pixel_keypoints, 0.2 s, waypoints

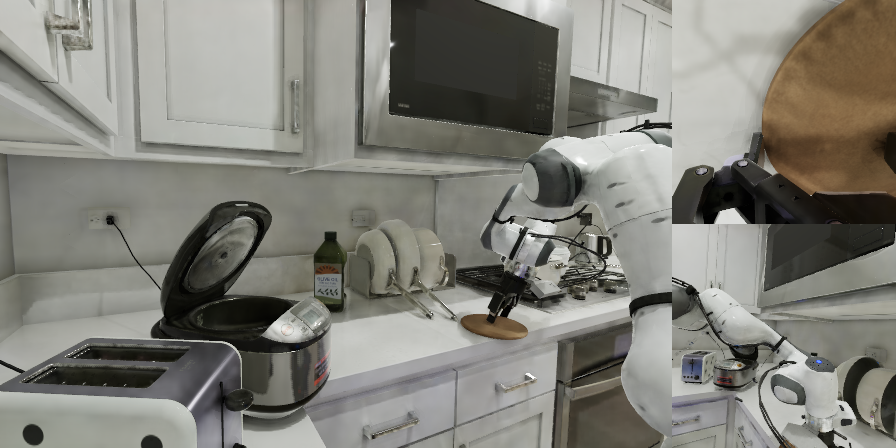R 515 308 1043, -25 93 27, -78 -3 -63, 86. Camera 392, 1 -100 -8

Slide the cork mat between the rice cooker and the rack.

R668607436667657426646664443
